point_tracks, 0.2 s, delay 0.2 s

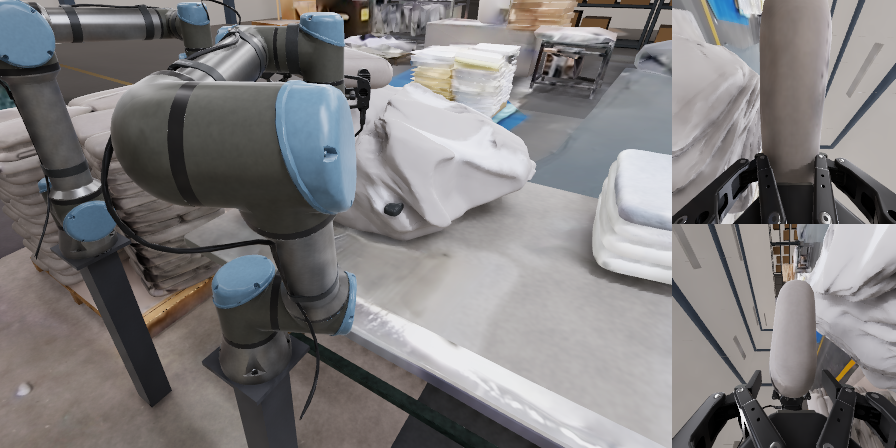R -12 -368 953, 5 -54 84, 0 84 54, 88. L -115 -479 1141, 94 -19 27, -2 -86 -51, 50. Camera 685, -1 -84 -54
0: (327.7, 86.6, 0.852)
1: (330.9, 51.0, 0.924)
2: (331.4, 96.9, 0.982)
10: (256.3, 64.7, 1.108)
11: (296.1, 48.6, 1.123)
12: (297.9, 74.1, 1.159)

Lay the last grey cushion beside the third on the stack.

0: (327.0, 88.4, 0.839)
1: (330.4, 52.3, 0.911)
2: (330.8, 98.8, 0.969)
10: (256.3, 64.7, 1.108)
11: (296.6, 56.1, 1.133)
12: (297.4, 66.9, 1.148)
